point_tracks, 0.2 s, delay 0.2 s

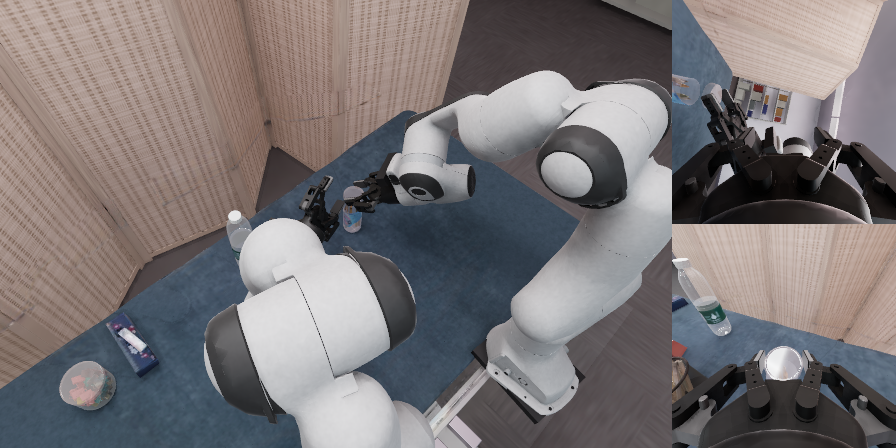R 50 -83 1182, -75 3 66, 41 -75 51, 53. L -3 -74 1014, 48 -80 37, -29 -54 -79, 85. Camera 1091, 0 -56 -83
0: (392.2, 189.3, 1.103)
1: (349.1, 202.9, 1.163)
2: (359.9, 183.2, 1.200)
10: (308.4, 233.8, 0.970)
11: (327.5, 177.5, 0.973)
12: (341.1, 204.7, 1.056)

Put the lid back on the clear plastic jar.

0: (391.3, 191.1, 1.105)
1: (351.7, 199.3, 1.177)
2: (356.7, 190.4, 1.193)
10: (308.5, 233.7, 0.970)
11: (327.5, 177.4, 0.973)
12: (341.1, 204.6, 1.056)
